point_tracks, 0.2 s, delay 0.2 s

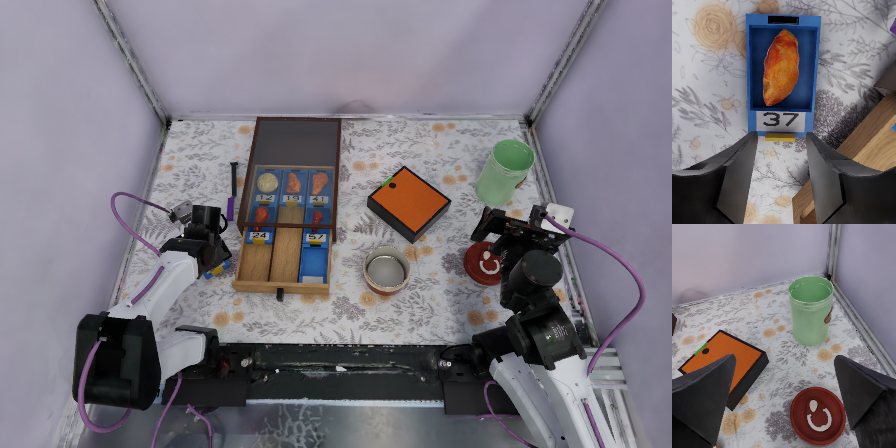R 335 -15 776, 23 -84 50, 97 25 -4, 87. L -310 85 997, -31 -2 95, 82 -50 26, 43. Camera 966, -2 -49 -87
0: (509.7, 272.5, 0.716)
1: (483.6, 209.6, 0.778)
2: (538.7, 223.2, 0.774)
10: (211.1, 264.0, 0.883)
11: (221.7, 251.9, 1.005)
12: (198.4, 265.5, 0.989)

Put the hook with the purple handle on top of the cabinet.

0: (509.8, 272.4, 0.716)
1: (483.6, 209.5, 0.778)
2: (538.7, 223.2, 0.773)
10: (206.5, 232.0, 0.880)
11: (224.1, 225.1, 1.002)
12: (201.5, 234.8, 0.993)
